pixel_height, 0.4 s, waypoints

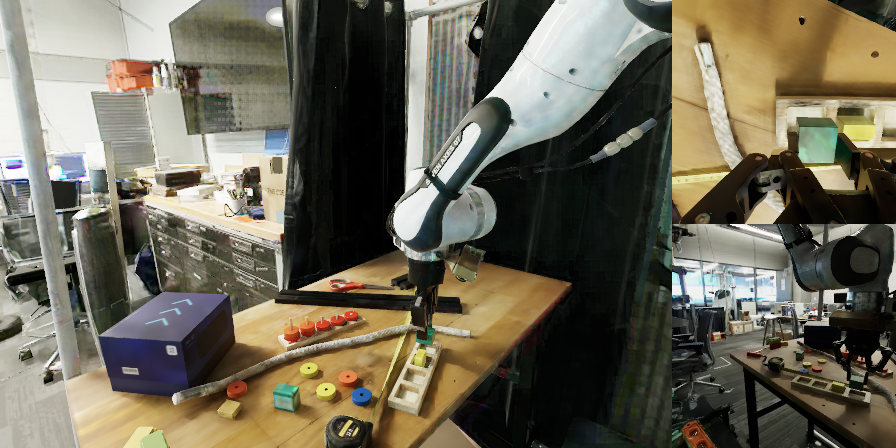R 172 413 676, 1 100 -1, -46 -1 -89, 32. Camera 471, -1 25 97, 100 5 0

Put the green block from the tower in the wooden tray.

R427330056502498502468
